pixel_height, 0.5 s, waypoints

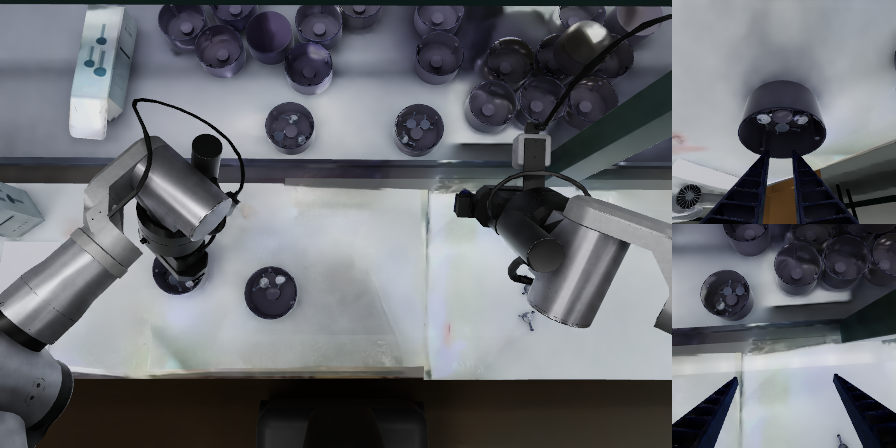R 252 727 165, 2 87 50, 100 0 -4, 98. L -272 795 53, -26 93 -25, 70 0 -71, 25. Camera 859, 0 99 16, 100 0 0

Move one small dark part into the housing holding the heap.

R498193132500500500501 L174277018499499501498
